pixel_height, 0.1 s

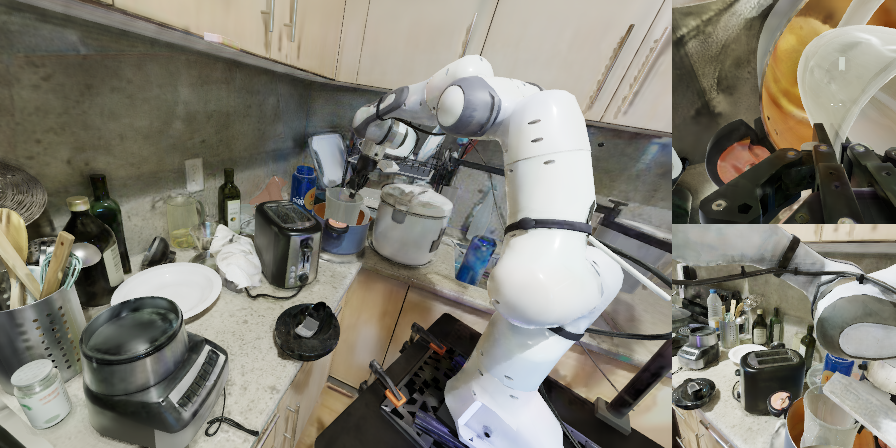R 121 334 1012, -21 98 0, -54 -12 -83, 7. Camera 523, 7 42 91, 99 -16 0

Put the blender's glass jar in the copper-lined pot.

R352198178501499501493
